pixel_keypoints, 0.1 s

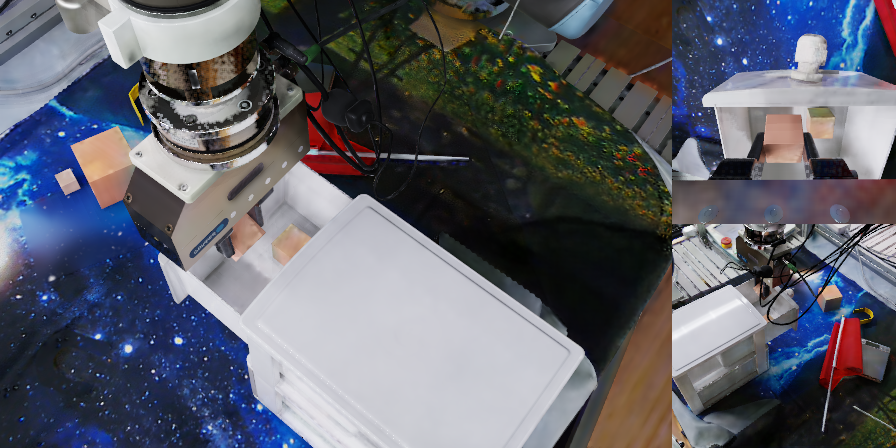R -85 7 631, 2 53 85, 64 -66 39, 30. Camera 754, 4 -49 -87

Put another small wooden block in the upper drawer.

R387415536392555534421512526
